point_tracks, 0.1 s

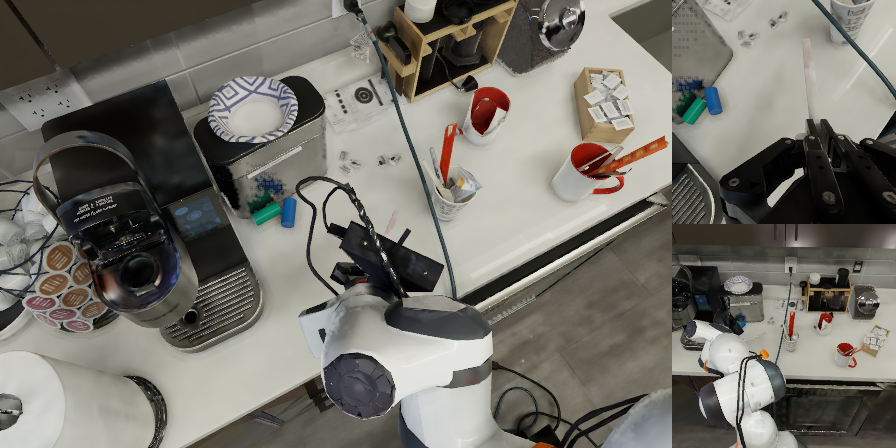R 62 81 767, 12 -22 97, 90 44 -1, 10. Camera 902, 0 -43 -90
0: (369.7, 299.6, 0.651)
1: (365.2, 268.6, 0.767)
2: (381.1, 276.4, 0.767)

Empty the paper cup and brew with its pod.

0: (349.9, 311.4, 0.670)
1: (350.6, 277.5, 0.785)
2: (361.6, 282.1, 0.785)
